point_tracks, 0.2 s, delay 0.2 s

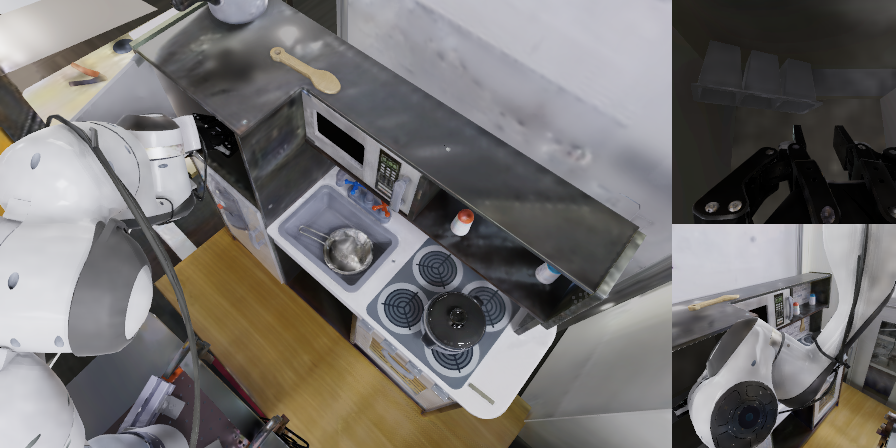R -220 -211 982, 59 -27 76, -71 -63 32, 32. Camera 952, 0 -45 -89
0: (195.7, 137.8, 0.891)
1: (247.1, 138.0, 0.973)
2: (232.5, 125.3, 0.990)

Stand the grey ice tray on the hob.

0: (208.3, 135.7, 0.920)
1: (257.1, 136.6, 1.004)
2: (242.7, 124.0, 1.021)
